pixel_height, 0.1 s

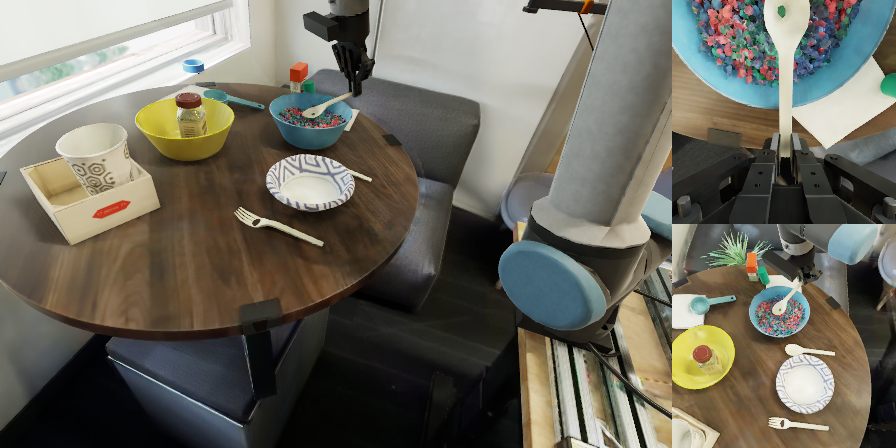R 70 295 793, 20 97 12, -53 0 85, 9. Camera 393, 6 66 75, 100 -10 0

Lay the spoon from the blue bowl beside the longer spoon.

R357075125494504511491
